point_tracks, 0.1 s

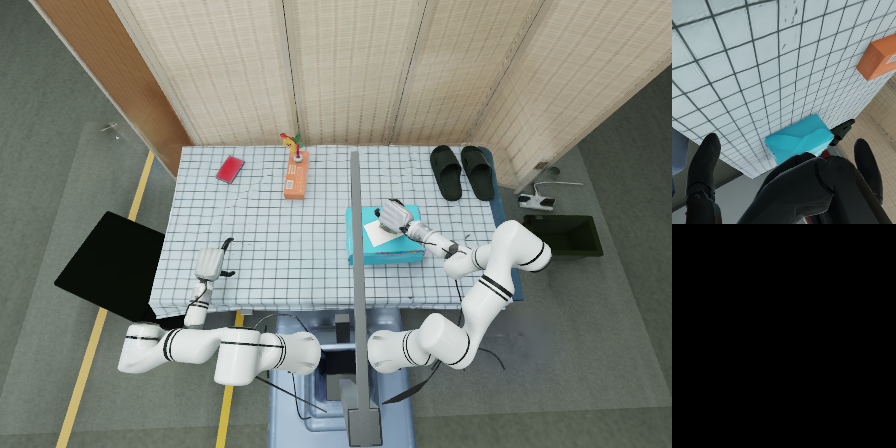R 202 -25 1149, 10 16 98, -89 -44 16, 105, tips -30 65 141, -36 157 141, -34 81 86, -46 80 70, -60 81 55. L -363 114 1168, 67 -8 73, -1 -100 -9, 102, tips 38 66 139, 46 159 140, 45 79 82, 56 80 66, 68 77 50. Camera 1276, 0 -38 -92
0: (398.2, 209.5, 1.031)
1: (412.0, 224.7, 1.139)
2: (378.6, 208.8, 1.158)
3: (-0.030, 0.065, 0.141)
4: (-0.036, 0.157, 0.141)
5: (-0.034, 0.081, 0.086)
6: (-0.046, 0.080, 0.070)
7: (-0.060, 0.081, 0.055)
10: (197.6, 262.4, 1.080)
11: (230.7, 239.4, 1.163)
12: (232.1, 274.1, 1.174)
13: (0.038, 0.066, 0.139)
14: (0.046, 0.159, 0.140)
15: (0.045, 0.079, 0.082)
16: (0.056, 0.080, 0.066)
17: (0.068, 0.077, 0.050)

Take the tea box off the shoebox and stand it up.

0: (396.3, 209.4, 1.032)
1: (411.0, 224.0, 1.140)
2: (377.3, 208.9, 1.161)
